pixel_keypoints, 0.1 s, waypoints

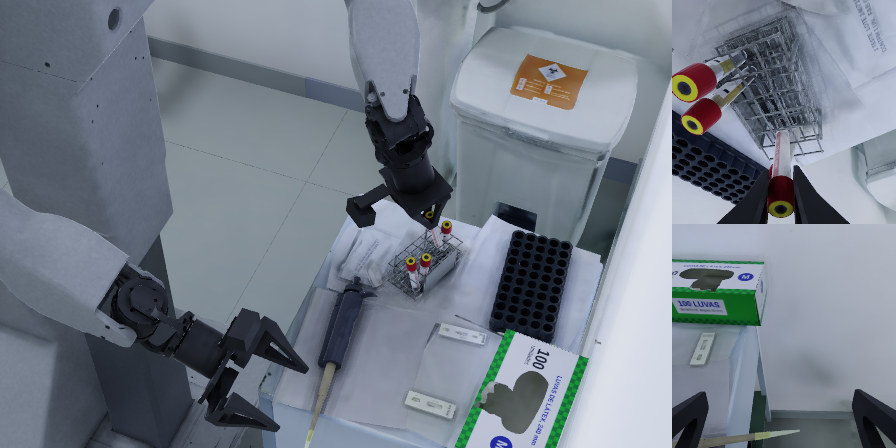R -63 212 1291, 86 50 6, -36 71 -61, 89. L 135 -6 1530, 27 63 73, -43 -59 68, 15. Base. Camera 1248, 0 -66 -75

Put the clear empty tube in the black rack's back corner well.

R366684500466703500432809500 L570403492583475492593492495 B500500500
